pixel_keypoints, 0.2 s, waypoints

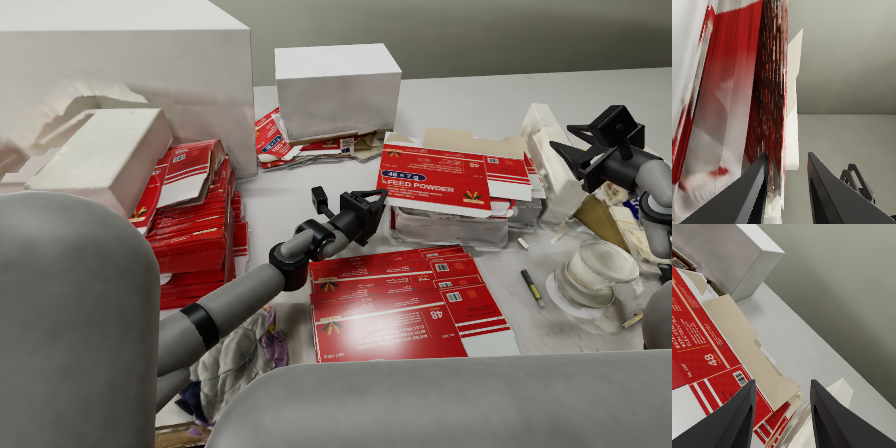R 396 -149 574, -38 -59 72, 69 -69 -20, 34. L 92 -52 670, 69 -53 50, -1 -68 -73, 25. Base. Camera 543, 1 -68 -73

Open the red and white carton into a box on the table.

R797421500 L508506501549448504547469497 B500500500
